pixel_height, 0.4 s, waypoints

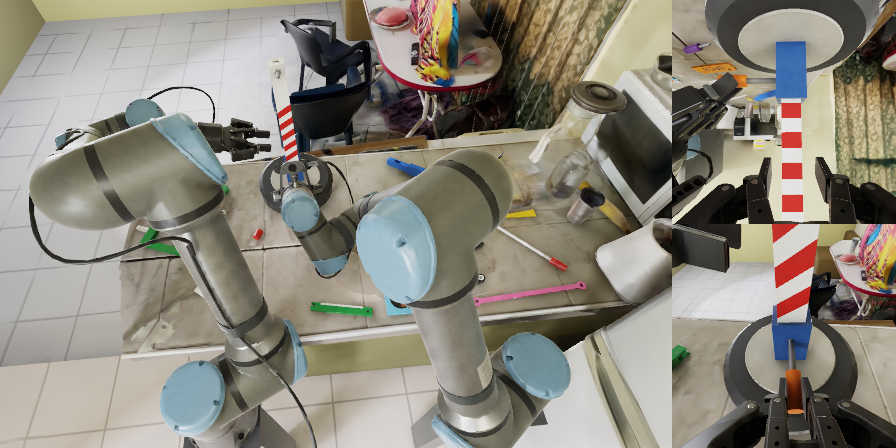R -129 835 687, -13 64 76, 99 0 17, 17. L -202 731 764, 95 26 16, -17 0 99, 47. Camera 945, -2 83 56, 100 3 0

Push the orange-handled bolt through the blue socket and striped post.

R297187110500500500483 L267141214500500500499
